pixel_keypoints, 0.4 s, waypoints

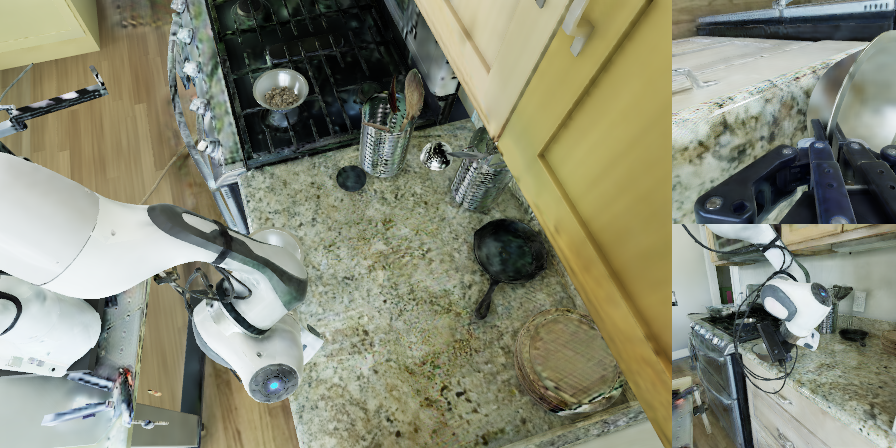R -129 125 938, -14 -27 95, -9 -95 -28, 7. Camera 945, 1 -44 -90

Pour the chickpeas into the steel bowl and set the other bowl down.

R446631508447599507446586509
